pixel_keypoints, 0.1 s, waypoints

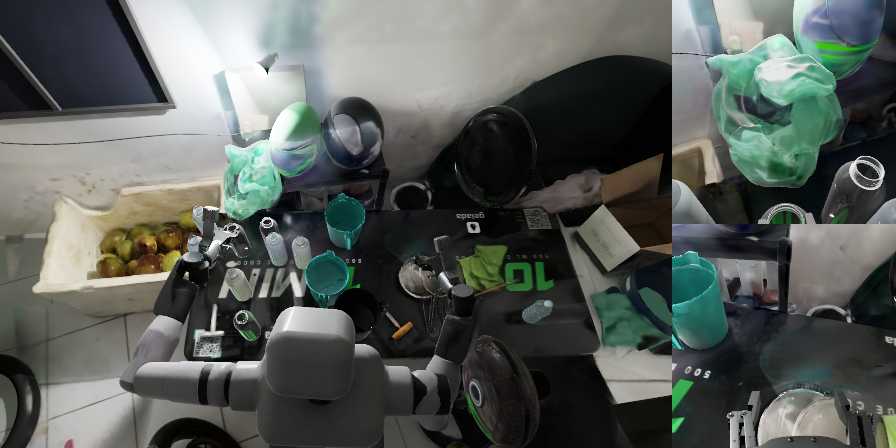R 313 105 1321, -17 -41 89, 98 -20 10, 70. L -377 19 1396, 17 -42 89, 98 19 -10, 37. Camera 1448, 0 -48 -87

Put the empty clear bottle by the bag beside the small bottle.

L379531489396508492392506489
